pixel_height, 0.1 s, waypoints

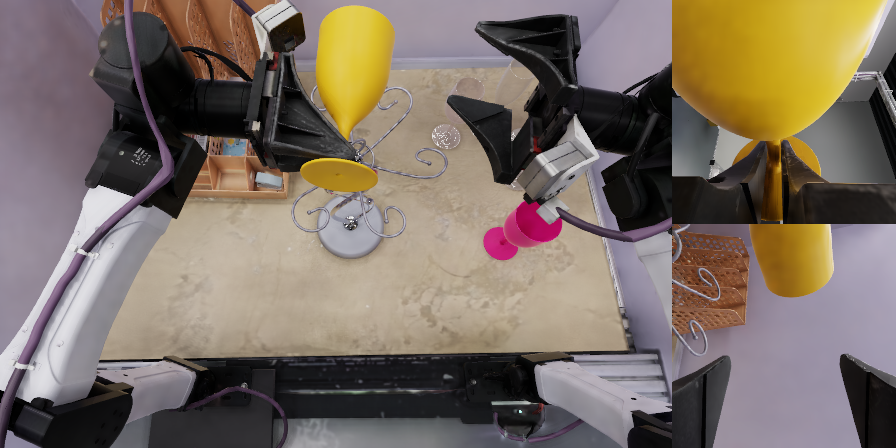R 144 339 282, -97 0 23, 4 -98 18, 89. L 3 330 184, 100 -1 -9, -1 -100 -6, 9. Camera 801, -1 95 31, 100 1 0

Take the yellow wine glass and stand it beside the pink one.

R523080463476524508500 L393163455523485503491
